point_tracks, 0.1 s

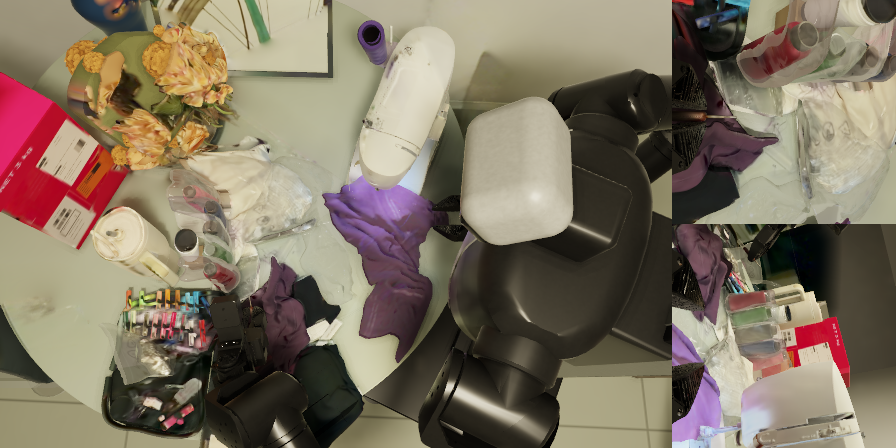R 216 -13 1140, -100 0 6, 3 -88 48, 41. L -174 181 1107, -3 -34 94, 99 -15 -2, 9. Camera 1258, 0 -28 -96
0: (494.6, 218.2, 1.133)
1: (438.3, 230.6, 1.126)
2: (436.5, 205.7, 1.155)
10: (244.1, 343.3, 0.994)
11: (258.5, 310.5, 1.107)
12: (244.9, 312.4, 1.108)

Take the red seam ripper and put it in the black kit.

0: (499.4, 213.2, 1.134)
1: (442.6, 225.2, 1.130)
2: (441.6, 199.2, 1.156)
10: (236.8, 346.3, 0.992)
11: (250.3, 315.6, 1.106)
12: (240.7, 316.7, 1.106)
